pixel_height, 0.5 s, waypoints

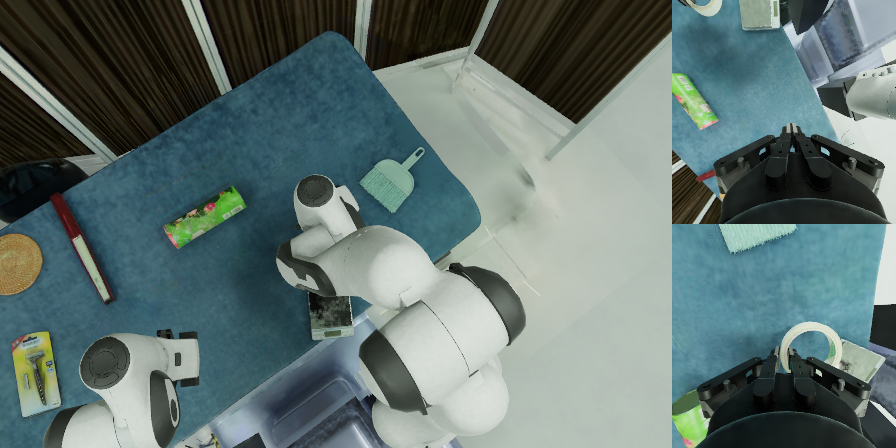R -37 1235 302, 0 100 -2, 49 -2 -87, 12. L -315 1059 0, 0 100 0, 11 0 -99, 1. Camera 1313, 0 97 26, 100 0 0

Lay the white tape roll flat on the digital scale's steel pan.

R321274083501501500488 L176363254500500500499
